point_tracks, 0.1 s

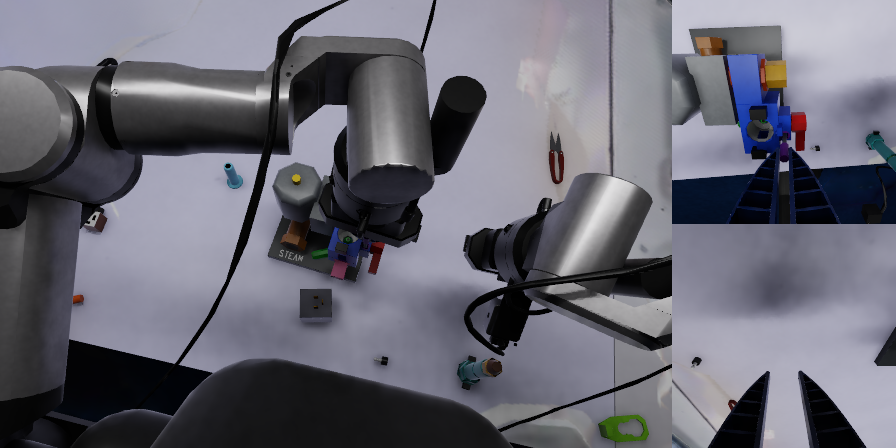R 235 51 691, 5 13 99, -97 -24 8, 28. L 41 18 625, 0 37 93, 96 27 -11, 8. Camera 776, 0 -37 -93
0: (520.4, 252.8, 0.572)
1: (508.3, 261.8, 0.689)
2: (476.6, 254.0, 0.693)
10: (372.4, 200.5, 0.513)
11: (376.4, 240.3, 0.623)
12: (356.4, 234.6, 0.626)

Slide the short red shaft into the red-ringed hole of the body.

0: (520.3, 252.8, 0.572)
1: (508.7, 261.8, 0.689)
2: (476.3, 253.9, 0.693)
10: (372.3, 202.9, 0.520)
11: (373.1, 241.2, 0.630)
12: (359.1, 237.2, 0.632)
